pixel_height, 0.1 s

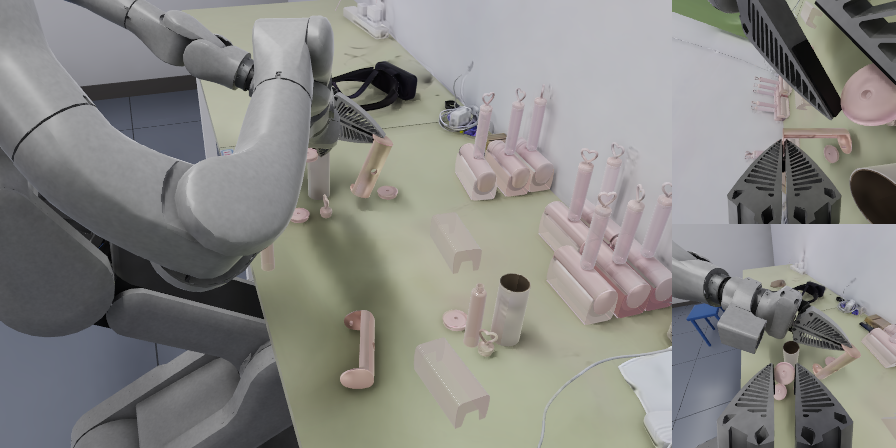R -47 538 1005, -2 70 71, 100 4 -1, 36. L 74 540 1061, 90 32 -28, -35 93 -5, 2. Camera 677, 0 57 82, 100 0 0

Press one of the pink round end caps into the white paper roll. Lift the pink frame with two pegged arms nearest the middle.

R310142146502499499482 L373135133501504495498
